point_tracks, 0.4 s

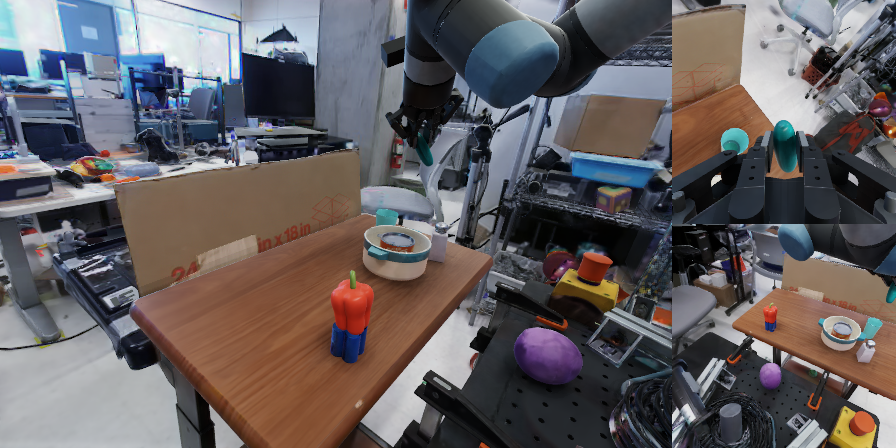R 158 -164 611, 14 41 90, 94 -34 1, 21. Camera 300, 8 -93 -37
0: (427.5, 85.7, 0.503)
1: (410.3, 140.0, 0.611)
2: (430.8, 132.5, 0.611)

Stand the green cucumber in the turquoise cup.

0: (406.6, 124.3, 0.542)
1: (396.5, 158.2, 0.657)
2: (406.5, 157.2, 0.655)
